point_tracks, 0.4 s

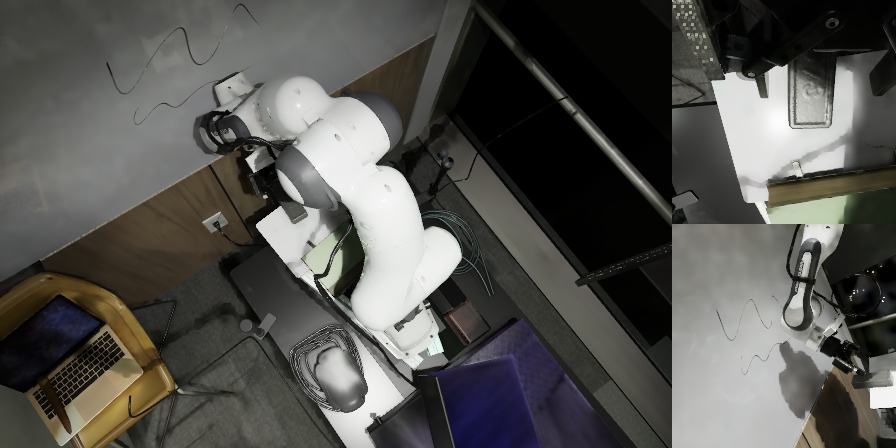R -131 -77 1278, 36 77 54, 85 -51 16, 89. Camera 1308, 0 -30 -95
0: (268.8, 158.6, 1.214)
1: (270.6, 205.6, 1.269)
2: (305.1, 185.7, 1.287)

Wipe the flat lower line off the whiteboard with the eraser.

0: (270.7, 163.8, 1.240)
1: (272.3, 209.6, 1.296)
2: (306.1, 190.0, 1.314)
